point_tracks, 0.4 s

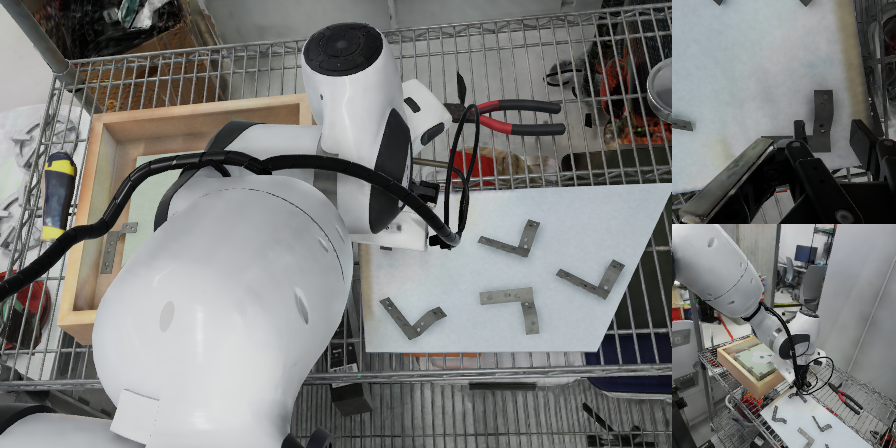R 64 -5 929, 17 43 89, -96 -12 24, 39. Camera 866, -16 -45 -88
0: (375.4, 172.7, 0.823)
1: (410.4, 222.6, 0.922)
2: (364.0, 217.2, 0.936)

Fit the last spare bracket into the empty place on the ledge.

0: (411.1, 192.6, 0.786)
1: (447.3, 236.8, 0.888)
2: (389.7, 232.8, 0.902)
